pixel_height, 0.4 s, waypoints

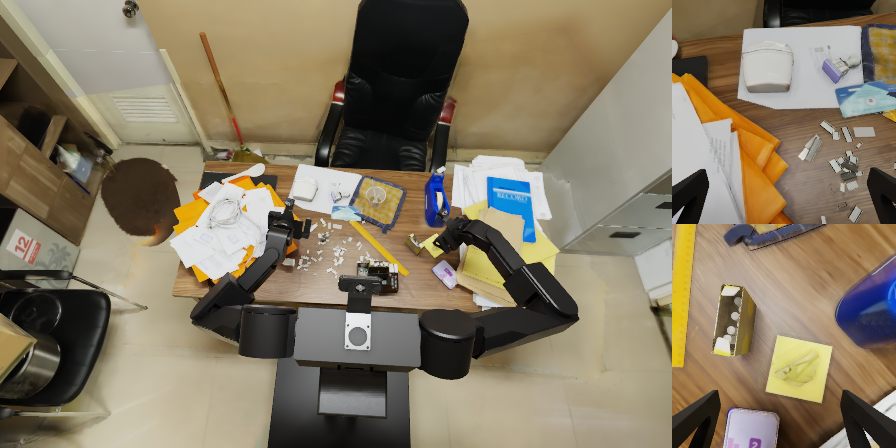R 400 1212 574, -33 89 32, 70 0 71, 77. L -129 1168 620, 18 64 75, 97 0 -23, 99. Camera 1349, 1 89 46, 100 -2 0

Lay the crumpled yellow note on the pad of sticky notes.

R442236141500500500501 L294218181500500500501
